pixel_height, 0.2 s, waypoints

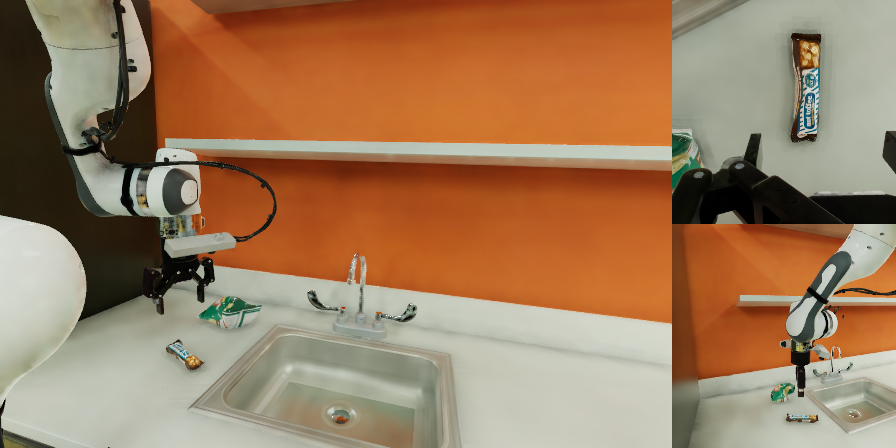R -336 313 699, -1 100 1, -63 0 -78, 87. Camera 550, 1 16 99, 100 -4 0

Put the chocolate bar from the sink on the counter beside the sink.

R182310234498500499501
